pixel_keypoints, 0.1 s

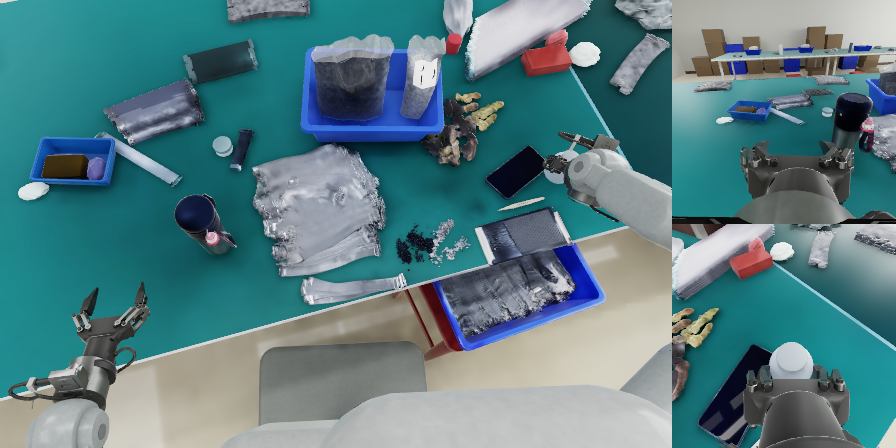R 572 -143 1108, 24 -17 96, 91 38 -16, 64. L -426 125 859, -12 -68 72, 99 -13 5, 89. Camera 1035, 0 -37 -93

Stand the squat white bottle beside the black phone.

R745420502726411498743423502 L270673500314589500256600500
